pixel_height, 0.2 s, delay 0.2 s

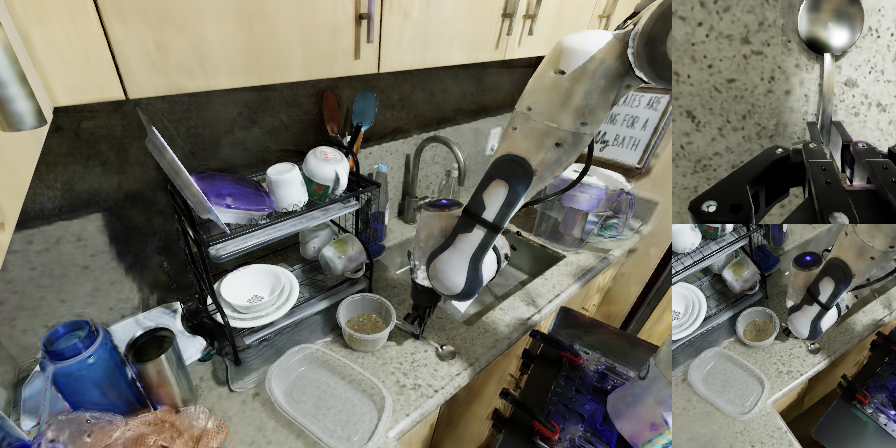R 191 641 542, -5 100 -7, -67 -9 -74, 11. Camera 659, -1 52 85, 100 1 0

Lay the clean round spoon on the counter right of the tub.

R416332017501500501489
